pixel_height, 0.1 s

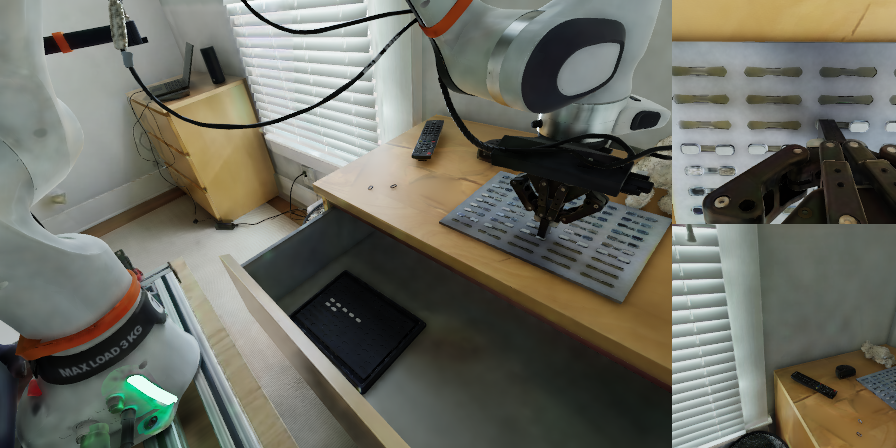R 282 382 417, 0 100 0, -66 0 76, 0. Camera 407, -10 60 79, 99 16 0

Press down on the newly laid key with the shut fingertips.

R544227028500500500501
